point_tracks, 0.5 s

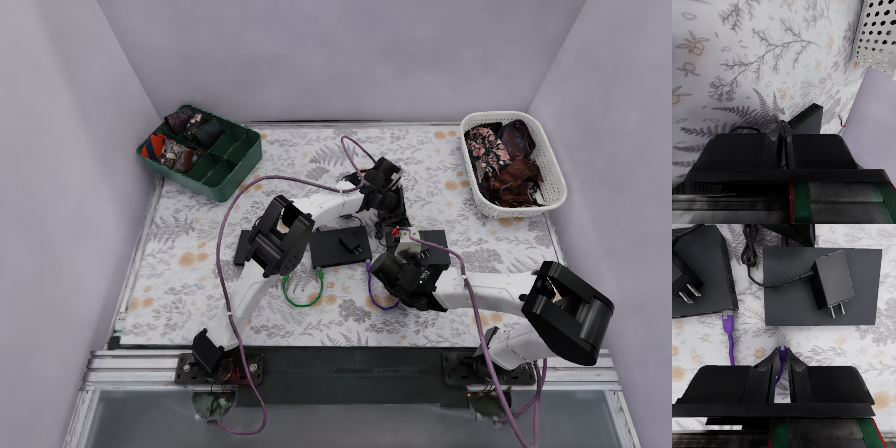R 163 139 998, 2 -20 98, 100 -5 -4, 11. L 195 2 1083, 65 24 72, 76 -22 -61, 0. Camera 950, -2 -52 -85
0: (407.9, 297.5, 0.881)
1: (394.4, 279.6, 0.999)
2: (406.9, 279.1, 0.998)
10: (382.6, 213.5, 0.997)
11: (410.7, 224.0, 1.077)
12: (404.3, 225.6, 1.089)

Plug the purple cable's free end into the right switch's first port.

0: (405.1, 294.3, 0.882)
1: (392.6, 275.0, 0.998)
2: (400.6, 274.7, 0.998)
10: (382.6, 213.4, 0.997)
11: (410.7, 224.0, 1.077)
12: (404.3, 225.6, 1.089)
